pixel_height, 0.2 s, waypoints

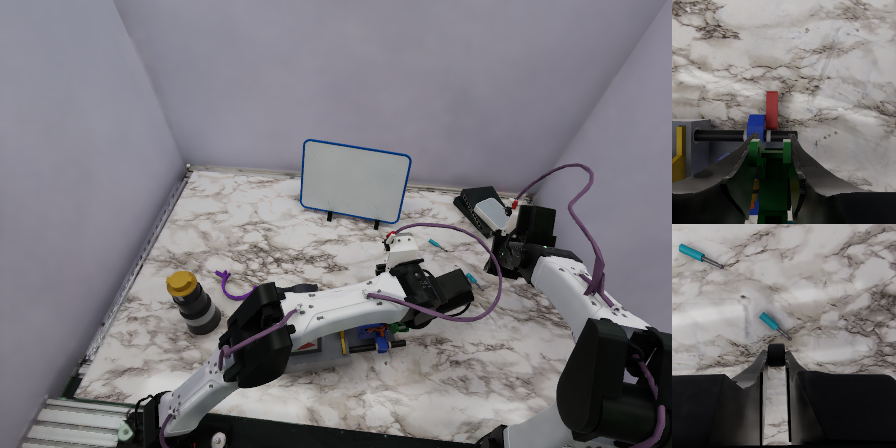R 396 696 447, 13 77 63, 98 0 -21, 15. L 137 691 372, -11 64 76, 99 -1 15, 26. Camera 810, 2 78 63, 100 -3 0

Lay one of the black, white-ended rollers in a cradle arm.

R493266113500500500485 L386291120499500503487
